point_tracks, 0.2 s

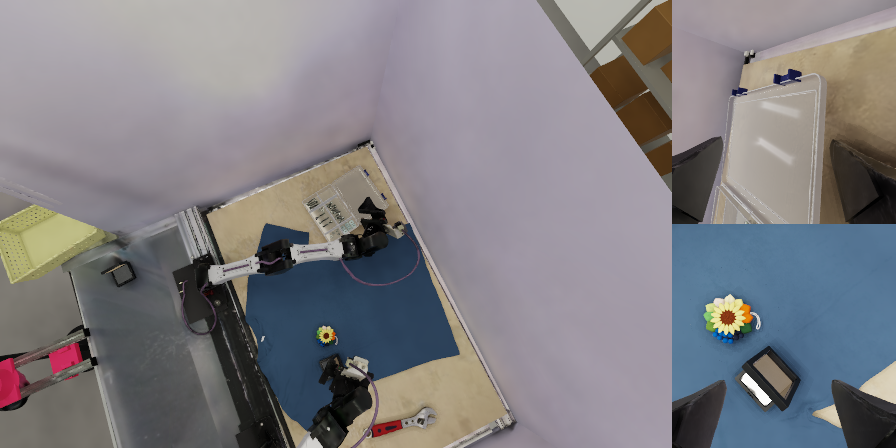R 27 458 1097, 14 -43 89, 94 33 1, 89. L 141 -60 1308, 37 -80 48, 40 60 69, 88. Camera 1313, 0 -23 -97
0: (339.5, 403.1, 0.990)
1: (328.2, 363.7, 1.097)
2: (360.9, 375.0, 1.097)
10: (362.7, 233.9, 1.250)
11: (378.1, 216.9, 1.345)
12: (368.6, 198.6, 1.270)

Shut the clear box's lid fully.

0: (339.4, 403.1, 0.990)
1: (328.2, 363.7, 1.097)
2: (360.9, 375.0, 1.097)
10: (362.0, 231.1, 1.249)
11: (377.4, 213.9, 1.343)
12: (367.2, 195.6, 1.268)
